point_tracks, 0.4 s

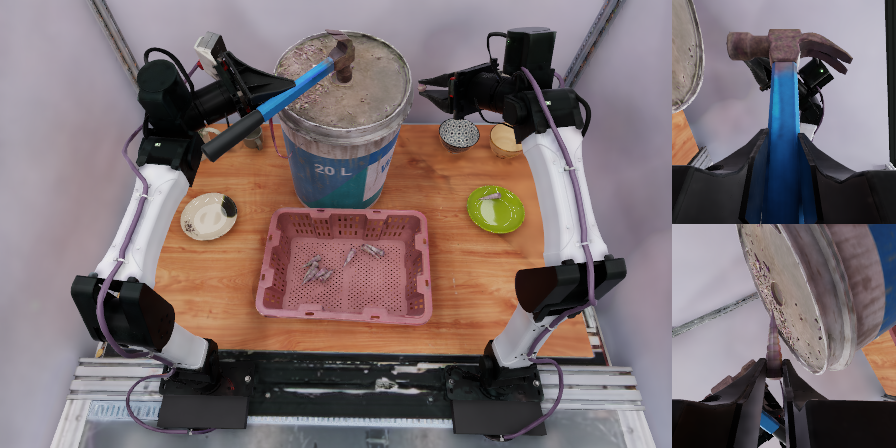R 168 -250 769, -49 -40 77, 12 85 52, 14. L -80 -224 693, 87 -47 14, -2 -32 -95, 25. Camera 968, -2 -51 -86
0: (477.8, 98.3, 0.677)
1: (428.3, 77.3, 0.760)
2: (428.4, 96.3, 0.778)
10: (221.2, 119.9, 0.675)
11: (285.7, 79.1, 0.671)
12: (289.3, 96.2, 0.714)

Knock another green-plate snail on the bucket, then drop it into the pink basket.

0: (426.4, 106.1, 0.681)
1: (371.8, 87.3, 0.751)
2: (372.2, 98.3, 0.763)
10: (221.2, 120.0, 0.675)
11: (286.7, 84.1, 0.683)
12: (288.3, 91.7, 0.702)
